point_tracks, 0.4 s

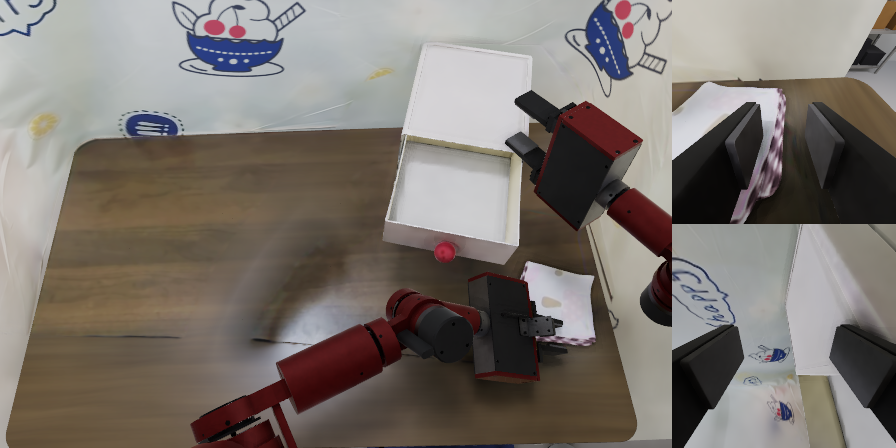R 261 -140 676, -50 -68 54, 13 56 82, 66. L 341 179 769, 89 22 40, -4 91 -42, 32. Camera 831, -3 -42 -91
0: (591.3, 177.5, 0.611)
1: (530.1, 99.3, 0.641)
2: (518.3, 144.6, 0.711)
10: (494.2, 326.4, 0.721)
11: (554.6, 353.8, 0.758)
12: (549.8, 320.9, 0.780)

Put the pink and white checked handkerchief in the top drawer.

0: (590.7, 178.4, 0.613)
1: (529.4, 100.6, 0.642)
2: (517.7, 146.0, 0.713)
10: (494.0, 324.8, 0.725)
11: (554.1, 352.0, 0.762)
12: (549.6, 319.8, 0.783)
